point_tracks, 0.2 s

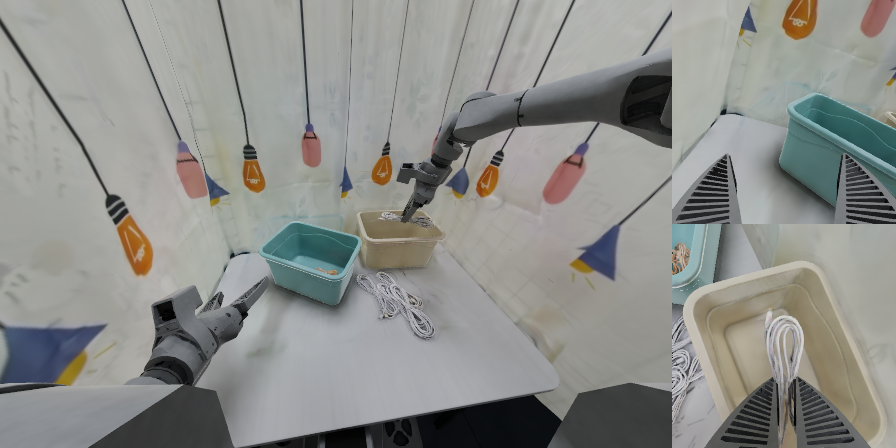R 263 -25 743, -16 65 74, 32 -68 66, 18. L -242 168 506, -2 -19 98, 95 -32 -4, 119. Base. Camera 591, 1 -84 -55
0: (419.4, 193.6, 0.654)
1: (404.0, 220.9, 0.730)
2: (404.9, 214.3, 0.756)
10: (216.5, 319.4, 0.389)
11: (268.1, 280.1, 0.503)
12: (218.8, 296.4, 0.509)
base: (0.000, 0.000, 0.000)

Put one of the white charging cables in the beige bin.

0: (411.2, 199.9, 0.702)
1: (397.5, 222.9, 0.786)
2: (397.4, 219.4, 0.799)
10: (216.6, 319.4, 0.389)
11: (268.1, 280.1, 0.503)
12: (218.9, 296.4, 0.509)
base: (0.000, 0.000, 0.001)
